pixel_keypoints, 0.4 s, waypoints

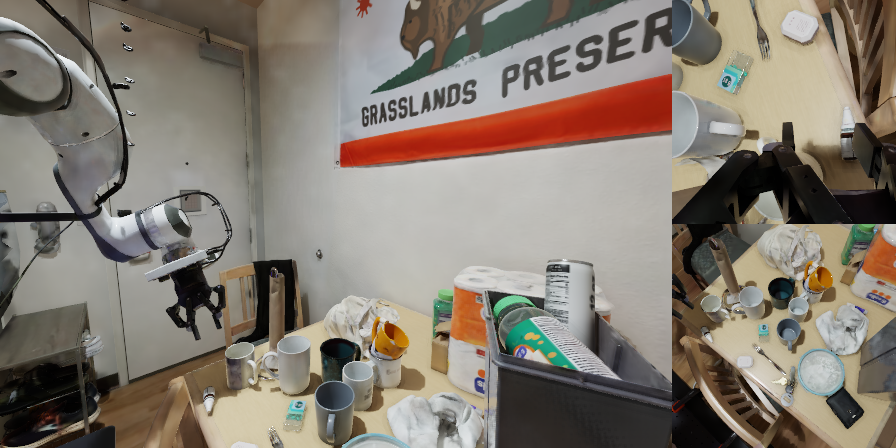R -318 265 670, 47 85 -26, -87 39 -29, 48. Camera 534, 0 -99 -12

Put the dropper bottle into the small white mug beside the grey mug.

R354637552383686537353711509
